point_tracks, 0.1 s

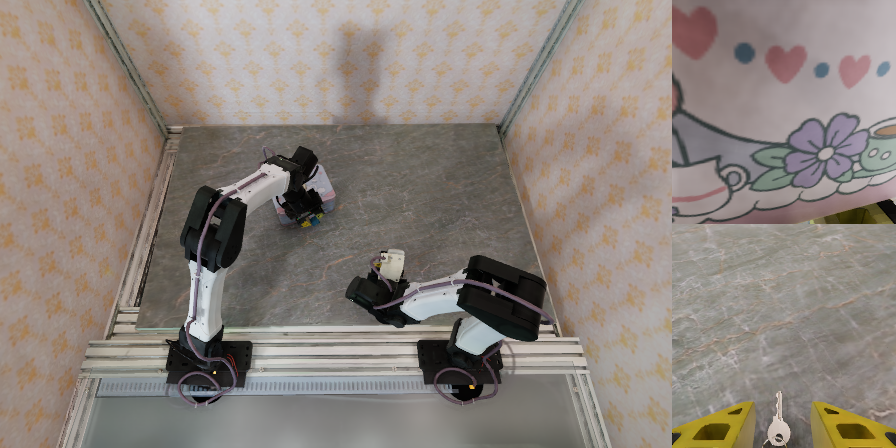R 136 119 1000, 11 -45 89, 99 12 -6, 26. L -66 -16 1056, 29 46 84, 87 -49 -4, 23. Camera 963, 1 -49 -87
0: (386.9, 295.6, 0.893)
1: (377.7, 267.1, 1.001)
2: (394.7, 269.3, 0.998)
10: (297.0, 196.7, 0.956)
11: (319.5, 214.8, 1.056)
12: (306.4, 222.1, 1.057)

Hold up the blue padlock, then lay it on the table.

0: (386.0, 297.9, 0.905)
1: (377.0, 269.4, 1.013)
2: (393.3, 271.6, 1.010)
10: (297.0, 196.7, 0.956)
11: (316.0, 216.7, 1.056)
12: (309.9, 220.2, 1.057)
